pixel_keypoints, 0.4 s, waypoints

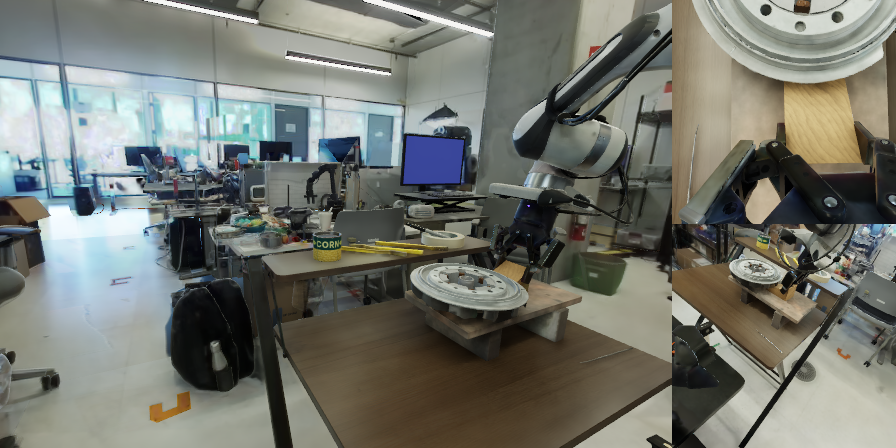R 379 108 708, -36 93 5, -47 -22 86, 61. Camera 358, 2 -98 -20

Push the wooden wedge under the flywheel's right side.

R691502470678587498661577450
